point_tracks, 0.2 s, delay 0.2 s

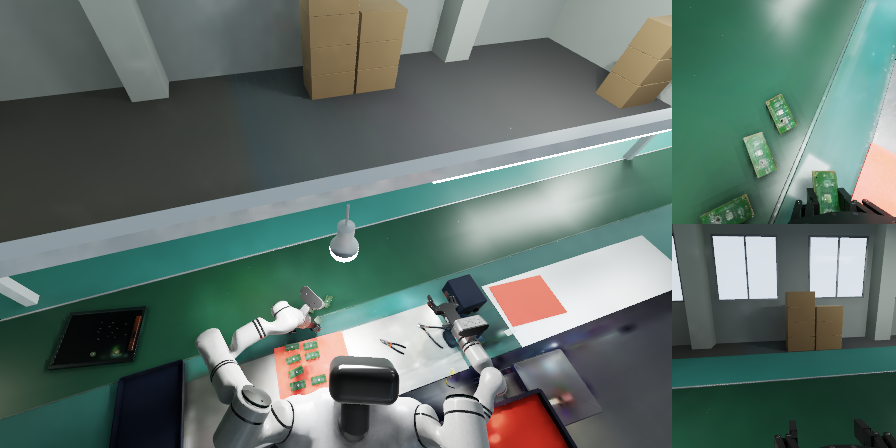R 377 270 1124, -23 -56 79, 97 -16 17, 64. L -85 396 1220, 24 37 90, 70 57 -42, 27. Camera 1262, 3 -62 -78
0: (456.5, 324.4, 1.028)
1: (428.3, 299.7, 1.116)
2: (449.3, 295.3, 1.131)
10: (304.8, 320.5, 1.113)
11: (318.6, 327.5, 1.210)
12: (310.7, 319.2, 1.230)

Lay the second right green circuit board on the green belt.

10: (288.4, 296.3, 1.167)
11: (298.8, 300.2, 1.276)
12: (294.8, 298.0, 1.282)
